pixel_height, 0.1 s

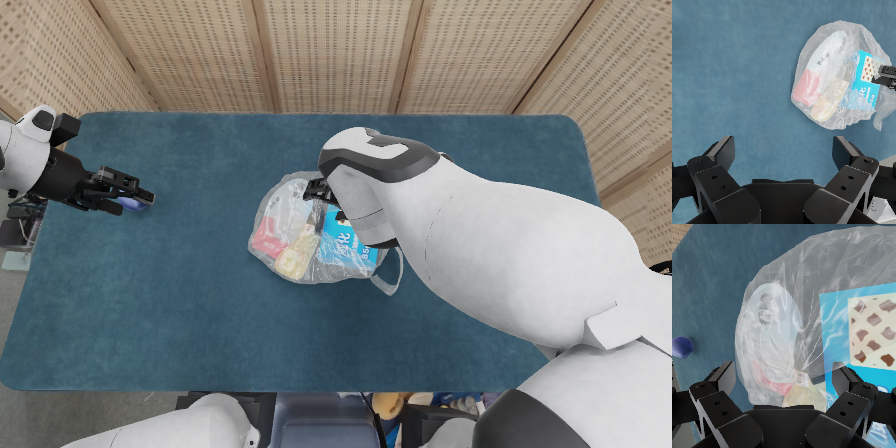R -20 744 330, -59 79 20, 75 62 -24, 85. L -353 614 274, 50 86 1, 86 -50 1, 85. Camera 861, 1 93 36, 100 -1 0

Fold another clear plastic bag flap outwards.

R323186150500500500501 L134205247
